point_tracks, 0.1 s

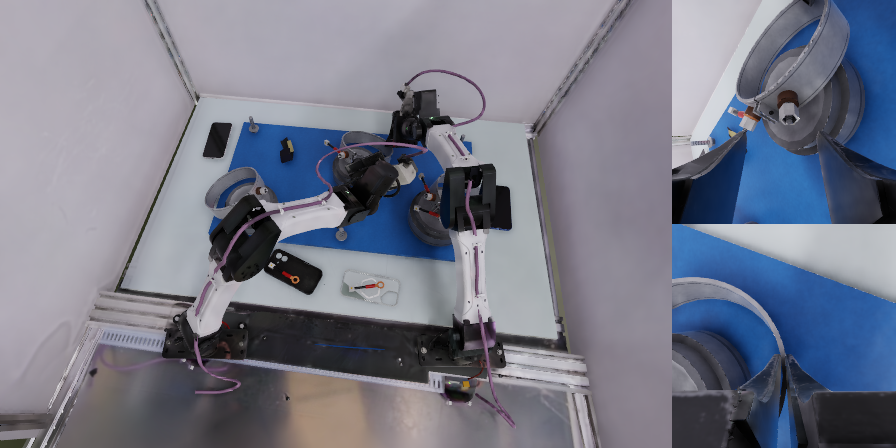R 163 -250 1122, -42 -20 89, 91 -8 41, 5. L 74 -146 987, 20 -60 77, 52 73 44, 57. Camera 937, -1 -47 -88
0: (413.1, 142.2, 1.016)
1: (386.0, 142.1, 1.117)
2: (392.9, 142.2, 1.127)
10: (356.9, 193.7, 0.894)
11: (370.6, 181.0, 1.004)
12: (356.6, 157.9, 0.970)

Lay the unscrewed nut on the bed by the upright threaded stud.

0: (413.1, 142.2, 1.016)
1: (386.6, 142.1, 1.118)
2: (392.2, 142.2, 1.126)
10: (360.0, 194.9, 0.908)
11: (367.3, 182.9, 1.023)
12: (361.7, 158.1, 0.979)
